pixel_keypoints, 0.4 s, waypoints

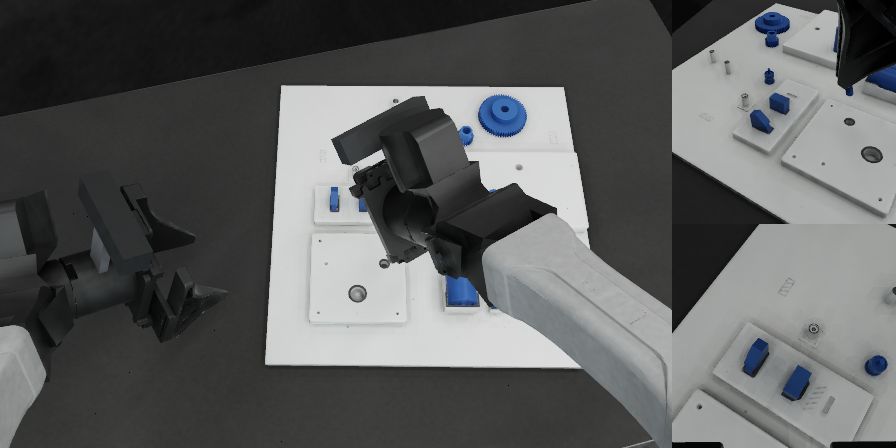R 61 10 761, -32 -15 94, 86 -47 21, 10. L -144 48 725, 78 -25 57, 53 76 -38, 73. Camera 763, -1 -44 -90

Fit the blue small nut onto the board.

R594573526541547524556535522 L255622500386620500346517500
